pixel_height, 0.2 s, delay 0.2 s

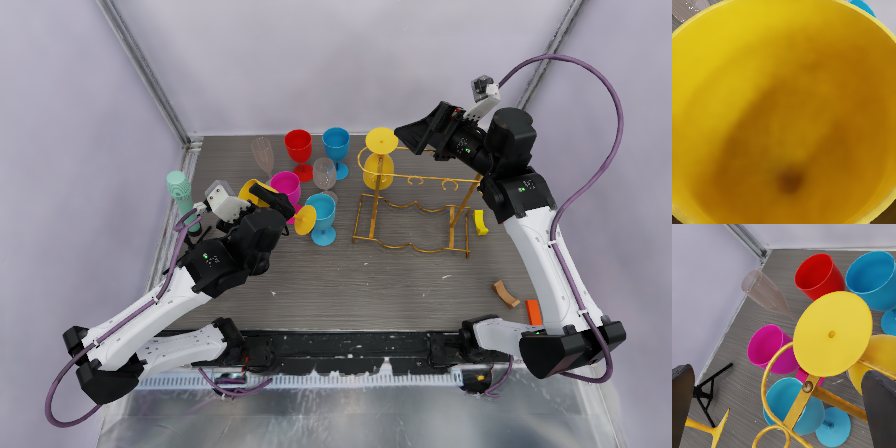R 145 539 511, -59 11 80, 70 57 44, 87. L -166 661 415, -14 33 93, 72 -61 33, 77. Camera 973, -3 87 49, 100 3 0

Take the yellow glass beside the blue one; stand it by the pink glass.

R409138412510488470501 L260216255493487534484
